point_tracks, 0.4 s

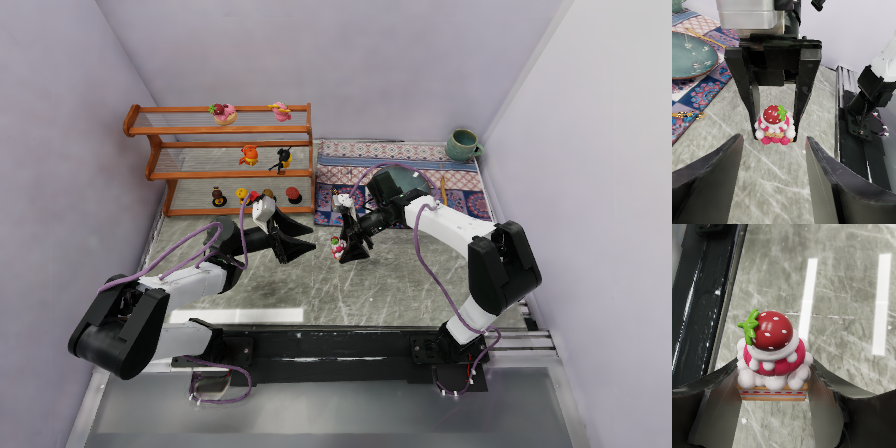R 15 70 798, -86 46 22, -16 -64 75, 50. L -67 30 734, 97 -25 5, 21 65 -73, 54. Camera 859, 2 -52 -86
0: (382.0, 229.4, 0.772)
1: (344.0, 260.0, 0.772)
2: (339.3, 241.2, 0.824)
10: (260.4, 248.7, 0.728)
11: (310.9, 247.1, 0.707)
12: (306.6, 226.2, 0.762)

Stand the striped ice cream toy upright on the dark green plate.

0: (382.9, 229.6, 0.768)
1: (342.4, 253.7, 0.778)
2: (340.2, 246.1, 0.798)
10: (260.4, 248.7, 0.728)
11: (310.9, 247.1, 0.707)
12: (306.6, 226.3, 0.761)
